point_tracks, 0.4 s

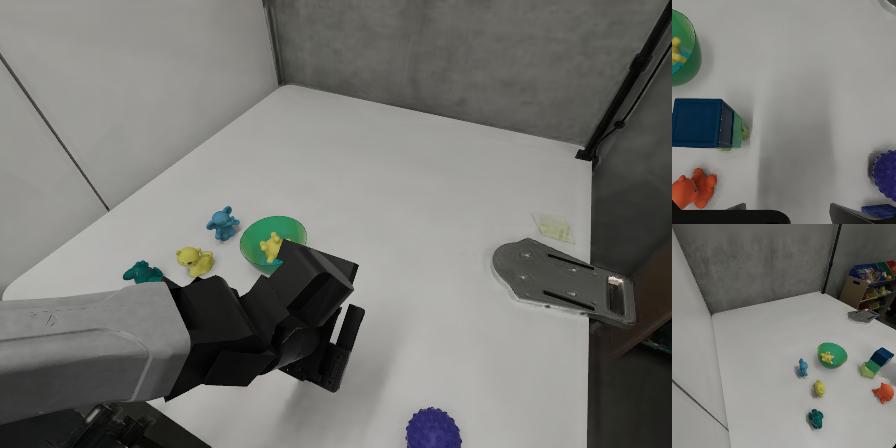R -35 187 487, 27 21 94, 91 28 -32, 74. Camera 668, -3 -69 -72
0: (274.0, 374.0, 0.375)
1: (282.8, 344.1, 0.502)
2: (341.6, 370.9, 0.472)

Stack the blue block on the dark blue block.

0: (308.5, 436.5, 0.350)
1: (303.9, 393.2, 0.476)
2: (369.2, 420.7, 0.449)
